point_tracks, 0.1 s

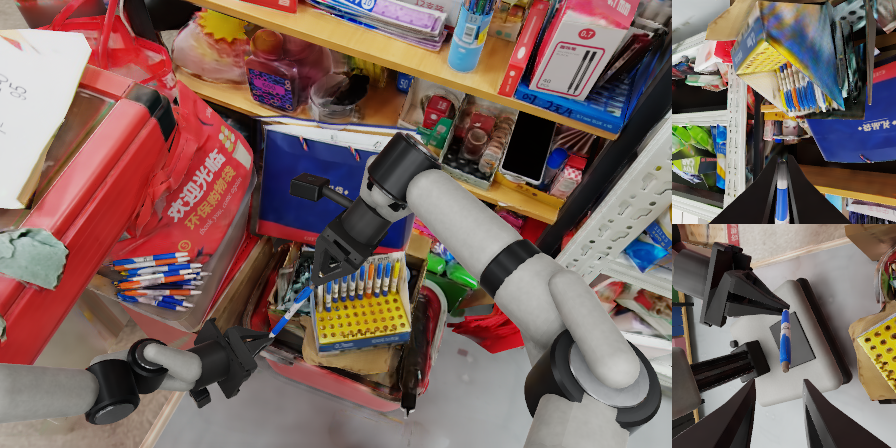R -18 69 803, -54 69 48, 37 -32 87, 29. L -109 178 881, 67 -16 73, -58 -72 38, 6. Camera 970, 2 -49 -87
0: (372.3, 213.4, 0.745)
1: (316.3, 280.3, 0.781)
2: (330.1, 266.3, 0.824)
10: (199.9, 366.6, 0.794)
11: (260.9, 333.3, 0.886)
12: (270.0, 346.8, 0.876)

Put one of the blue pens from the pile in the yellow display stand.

0: (372.2, 213.6, 0.745)
1: (316.0, 280.4, 0.782)
2: (330.0, 266.3, 0.825)
10: (200.3, 367.4, 0.792)
11: (262.3, 336.0, 0.884)
12: (269.6, 346.8, 0.876)
